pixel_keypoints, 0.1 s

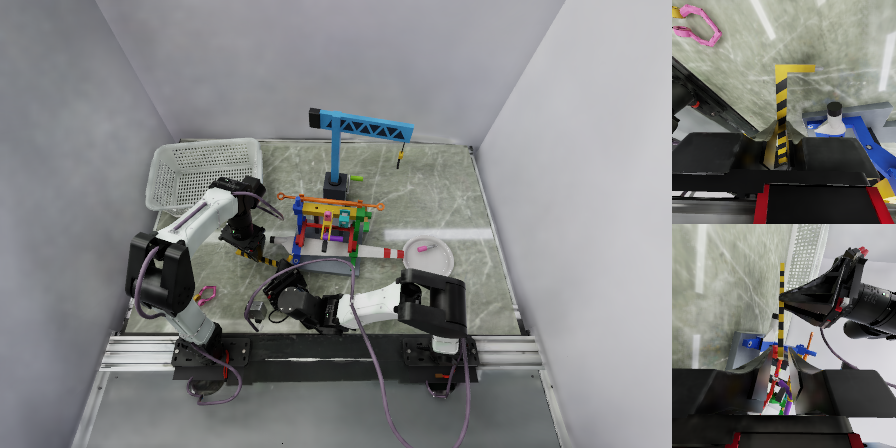R -143 116 892, -63 -43 64, -21 -71 -67, 25. L -226 88 928, -13 58 80, 45 -69 57, 14. Camera 952, 2 -50 -86

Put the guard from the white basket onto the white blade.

R473601499451572502445554495 L417511500423543496418550504
